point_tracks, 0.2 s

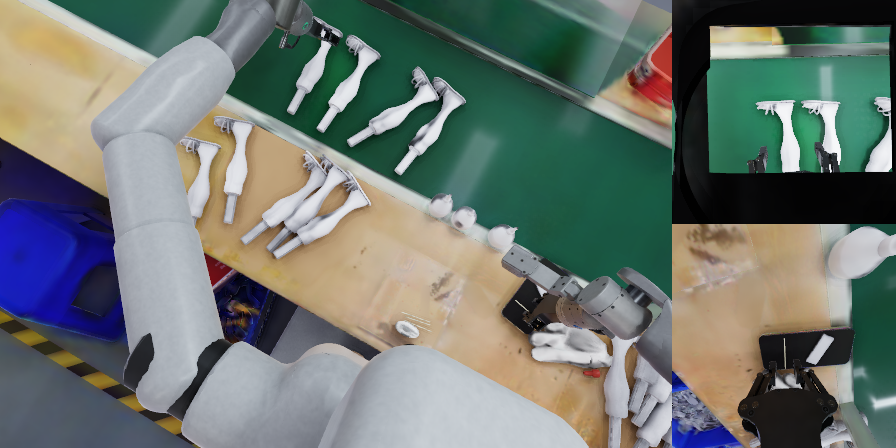R 392 169 894, -2 19 98, 67 -72 15, 26. L -41 -401 948, 19 -20 96, 90 42 -9, 72. Camera 962, 0 -20 -98
0: (564.8, 308.9, 0.776)
1: (526.5, 317.8, 0.891)
2: (540.5, 300.5, 0.898)
10: (301.3, 20.5, 0.833)
11: (336.0, 41.9, 0.944)
12: (296.8, 25.3, 0.952)

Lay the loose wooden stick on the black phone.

0: (583.6, 312.9, 0.734)
1: (529.7, 325.4, 0.847)
2: (557.3, 291.1, 0.860)
10: (301.3, 20.6, 0.833)
11: (336.1, 42.0, 0.944)
12: (296.6, 25.3, 0.952)
